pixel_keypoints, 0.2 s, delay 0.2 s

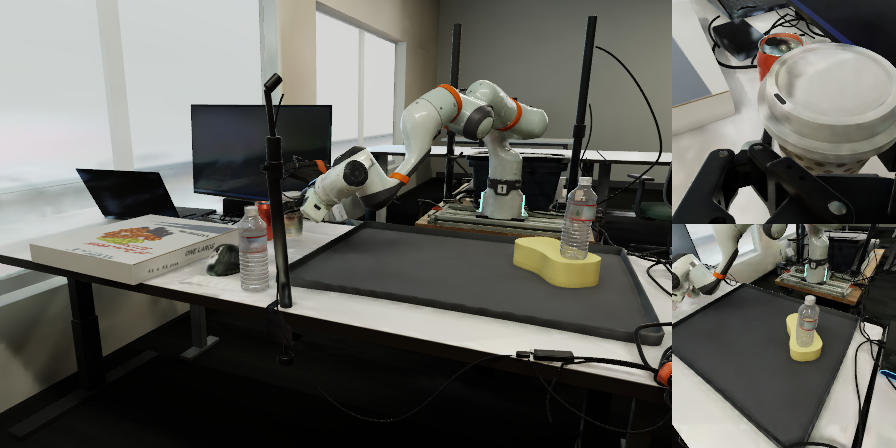R -138 -37 1463, -55 25 79, 79 -14 60, 79. Camera 409, 0 -97 -23

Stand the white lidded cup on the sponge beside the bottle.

R517446443480468446507462448
